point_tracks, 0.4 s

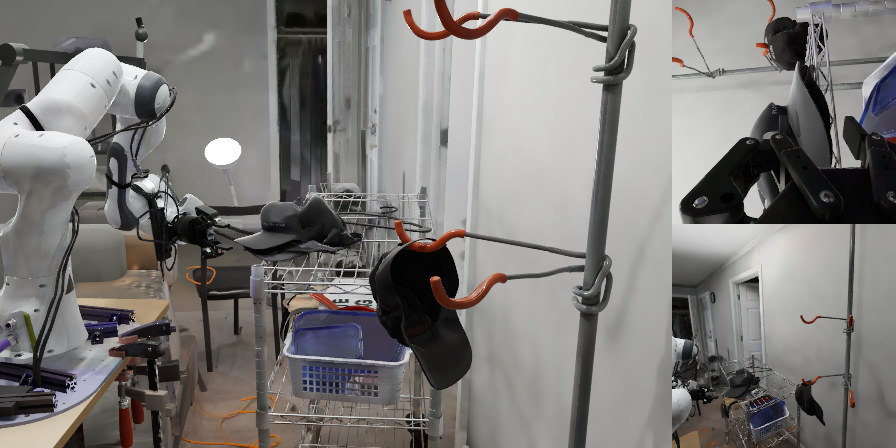R -268 31 1578, 75 12 -65, 9 96 28, 52. Camera 417, 0 -97 -23
0: (196.2, 230.5, 1.656)
1: (224.1, 222.7, 1.568)
2: (228.1, 250.8, 1.588)

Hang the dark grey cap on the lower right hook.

0: (201.7, 233.9, 1.641)
1: (230.1, 225.0, 1.553)
2: (234.2, 253.5, 1.572)
